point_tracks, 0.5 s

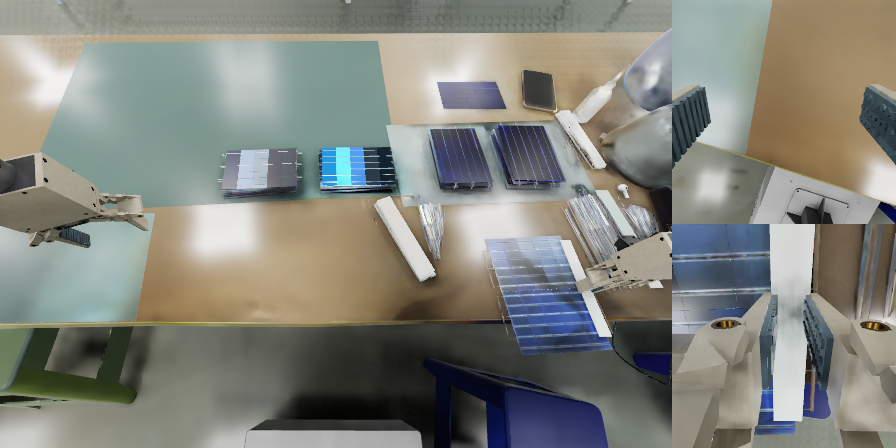R 468 113 534, 0 47 88, 100 -1 1, 14. L -340 14 452, -6 32 95, 94 -29 16, 76. Base. Head 0 62. Camera 542, 1 -47 -88
0: (654.4, 262.5, 0.428)
1: (581.7, 285.6, 0.534)
2: (600.2, 285.4, 0.534)
10: (50.7, 203.8, 0.338)
11: (149.7, 224.2, 0.460)
12: (84.3, 242.7, 0.444)
base: (0.000, 0.000, 0.000)
head: (0.000, 1.082)

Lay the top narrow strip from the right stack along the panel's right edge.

0: (651.5, 263.5, 0.428)
1: (580.4, 286.3, 0.534)
2: (596.8, 285.9, 0.534)
10: (50.5, 203.7, 0.338)
11: (149.6, 224.3, 0.460)
12: (84.2, 242.7, 0.444)
